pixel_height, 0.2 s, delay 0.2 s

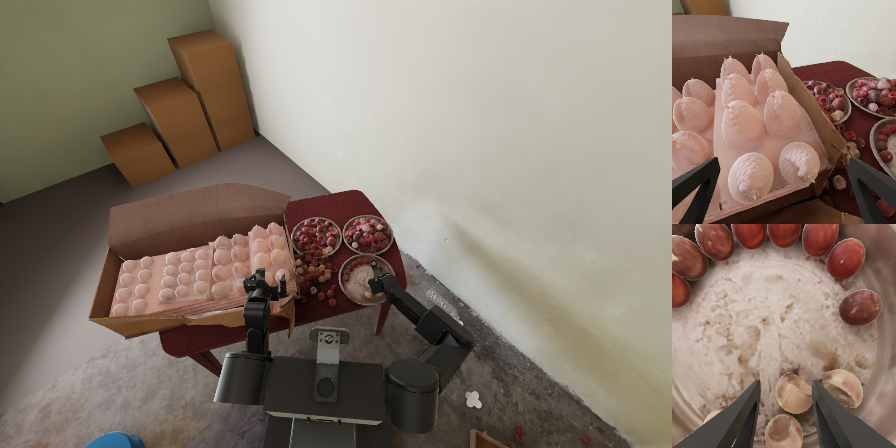R 194 1169 589, -16 89 42, 92 -2 40, 40. L -232 920 493, 5 36 93, 100 -1 -5, 99. Camera 1204, 1 78 63, 100 -1 0

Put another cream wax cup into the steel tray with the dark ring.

R376281063499500500500
